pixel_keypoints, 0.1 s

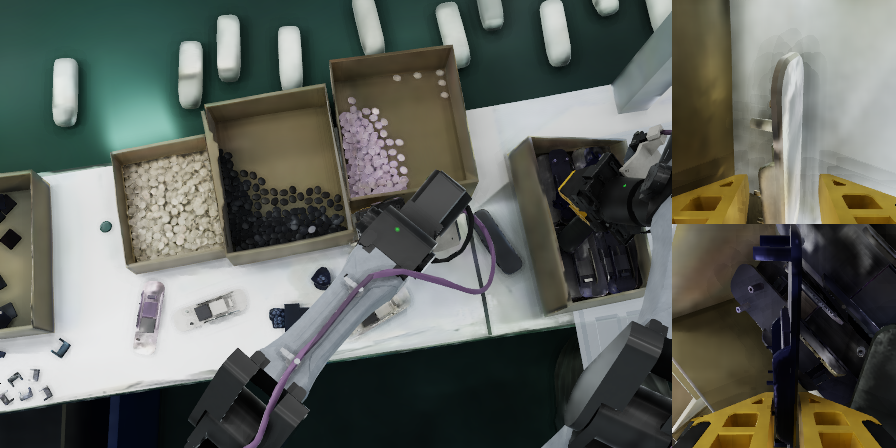R 312 -38 1054, -38 -10 92, 65 68 34, 8. L 59 15 1111, -10 -9 99, 25 96 11, 30. Camera 1107, 0 -24 -97

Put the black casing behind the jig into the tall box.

R800467500731449501739465499 L557533502547545502538493502
